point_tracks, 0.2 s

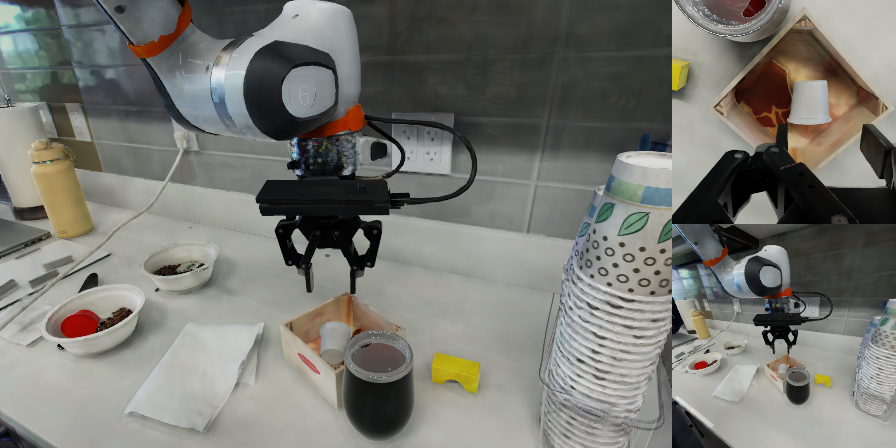R -6 86 555, 4 92 40, -99 -1 11, 53. Camera 441, -4 -91 -41
0: (327.7, 205.1, 0.507)
1: (357.8, 285.7, 0.551)
2: (305.9, 284.3, 0.559)

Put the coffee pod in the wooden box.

0: (327.9, 204.7, 0.507)
1: (358.1, 285.3, 0.551)
2: (306.0, 284.0, 0.559)
